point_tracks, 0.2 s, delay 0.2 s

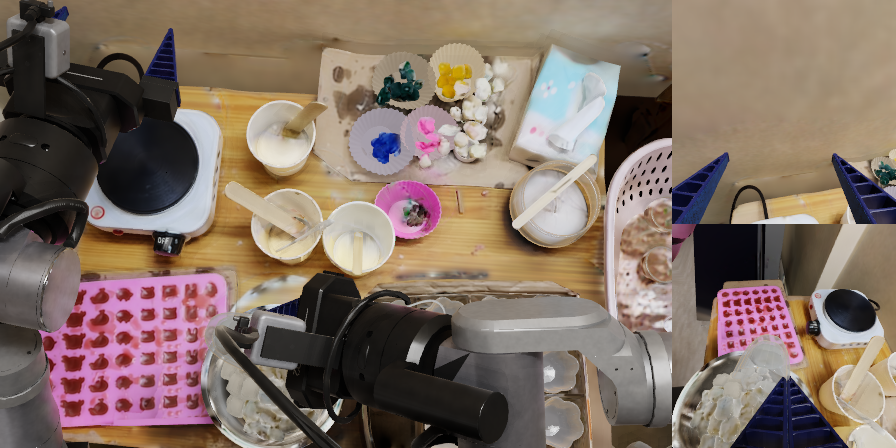R -75 97 787, -74 -8 67, 17 -98 8, 3. L -210 -188 750, 21 -84 51, 98 21 -5, 103. Camera 946, 0 -25 -97
0: (351.4, 342.1, 0.707)
1: (258.8, 332.4, 0.786)
2: (262.9, 309.6, 0.788)
10: (67.2, 123.5, 0.689)
11: (177.7, 39.2, 0.747)
12: (53.0, 13.2, 0.753)

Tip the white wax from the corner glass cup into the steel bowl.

0: (371.6, 349.6, 0.742)
1: (261.0, 335.5, 0.793)
2: (264.1, 315.8, 0.793)
